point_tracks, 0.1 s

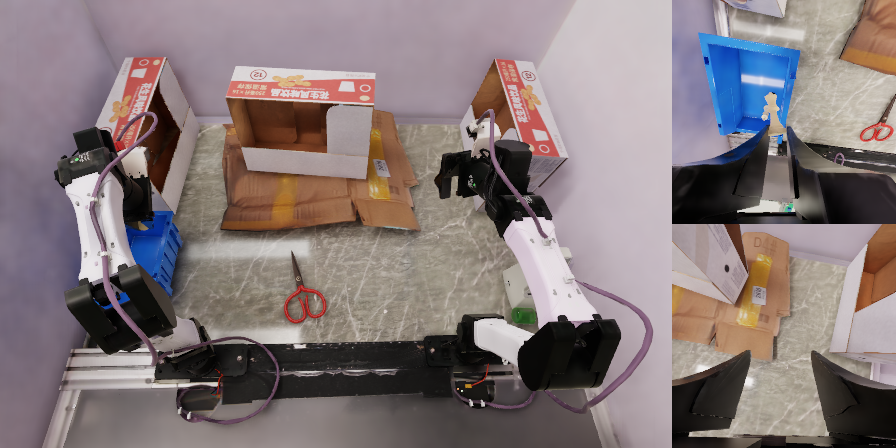R 272 -114 894, -25 -49 84, 97 -20 16, 83. L -415 -5 843, -13 20 97, 98 -10 15, 24. Camera 943, 4 -50 -86
0: (484.4, 196.9, 0.794)
1: (434.0, 178.5, 0.886)
2: (475.3, 170.2, 0.903)
10: (120.6, 208.0, 0.726)
11: (154.0, 220.5, 0.846)
12: (132.3, 222.5, 0.840)

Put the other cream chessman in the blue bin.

10: (96.5, 211.4, 0.717)
11: (131.2, 226.5, 0.834)
12: (121.5, 226.8, 0.833)
